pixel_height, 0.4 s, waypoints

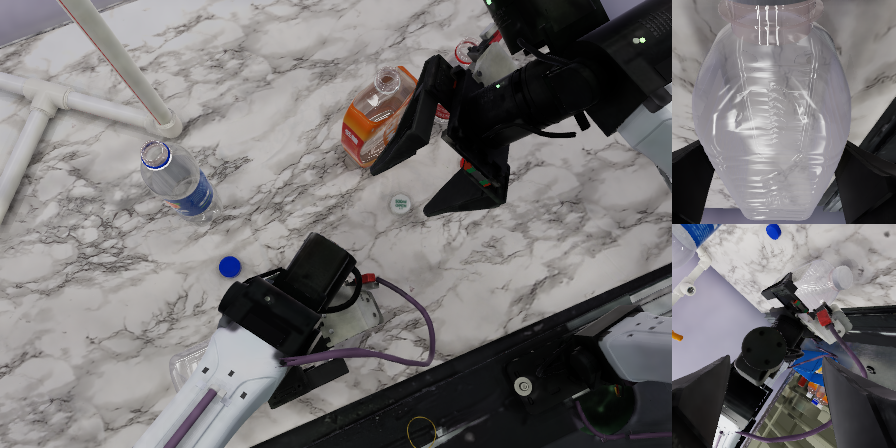R 75 535 174, -63 77 -10, 73 55 -41, 74. L -90 726 12, -2 100 0, 42 1 -91, 89. Camera 777, 0 97 24, 100 0 0

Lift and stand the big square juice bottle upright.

R410182243 L262352039497500502501
